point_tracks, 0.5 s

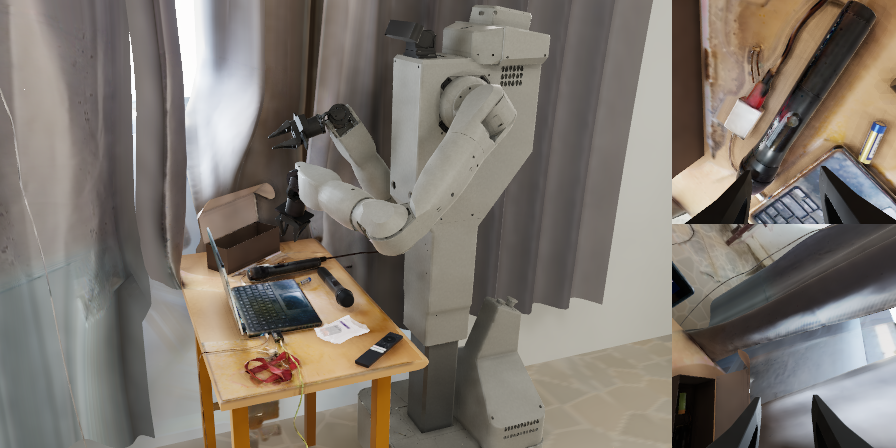R -184 -245 1965, -92 37 -12, -38 -92 10, 31. L -142 35 2042, -19 81 56, 84 43 -34, 41. Camera 874, 0 -94 -34
0: (311.3, 127.5, 1.980)
1: (277.2, 149.5, 1.963)
2: (270.8, 133.9, 1.968)
10: (296.2, 203.3, 1.975)
11: (298.2, 239.6, 2.032)
12: (282.2, 231.0, 2.052)

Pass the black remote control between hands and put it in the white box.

0: (311.3, 127.5, 1.980)
1: (277.3, 149.7, 1.963)
2: (270.7, 133.8, 1.968)
10: (302.3, 211.3, 1.917)
11: (306.2, 248.5, 1.973)
12: (289.1, 240.2, 1.994)
